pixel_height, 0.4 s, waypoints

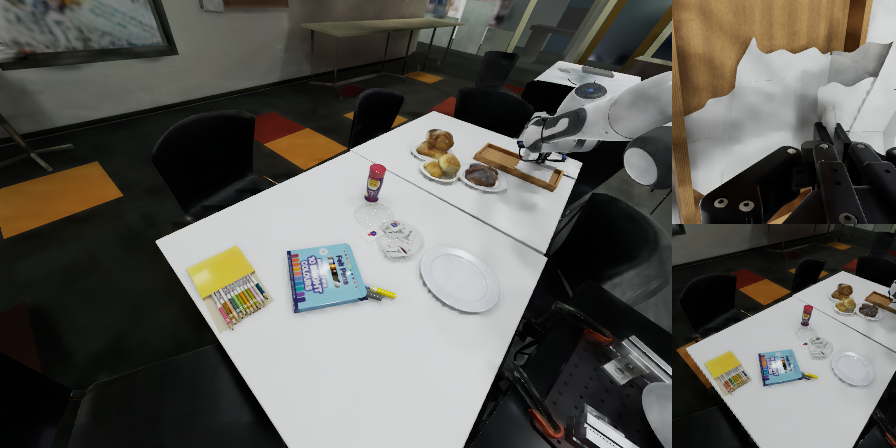R 853 462 876, 39 84 39, 56 -55 63, 9. Camera 518, 5 71 70, 100 -7 0

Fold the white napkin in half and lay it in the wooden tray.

R536164056485498515492
